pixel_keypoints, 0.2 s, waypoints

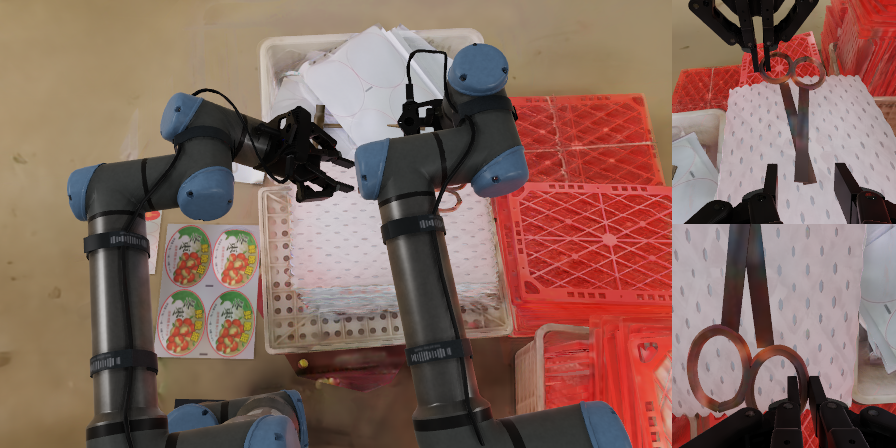R 200 -102 1139, 3 33 94, -2 -94 33, 10. L 19 -82 1104, 81 24 53, -6 94 -33, 40. Camera 1588, 0 -33 -94

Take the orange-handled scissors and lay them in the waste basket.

R623367500613421501612406499 L454400502513457501515405502
